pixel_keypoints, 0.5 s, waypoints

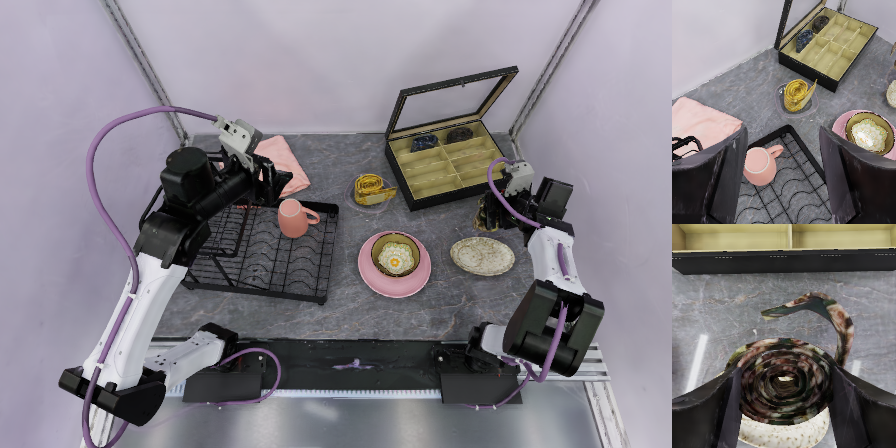R 408 -35 954, -18 -37 91, 97 -23 9, 60. L -118 -110 717, 61 -58 54, 79 52 -33, 57. Camera 969, -2 -50 -87

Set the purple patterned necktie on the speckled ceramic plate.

R684550493642524494663516494 L393466500455431499425401502
